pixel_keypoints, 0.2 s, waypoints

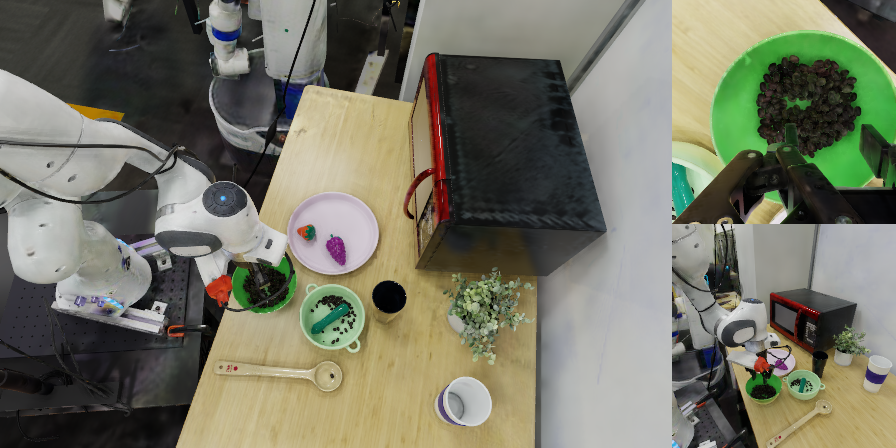R -184 115 1016, 0 46 89, -45 -79 41, 50. Camera 1056, 1 -46 -89

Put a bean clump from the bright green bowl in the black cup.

R417552533430601528419560530
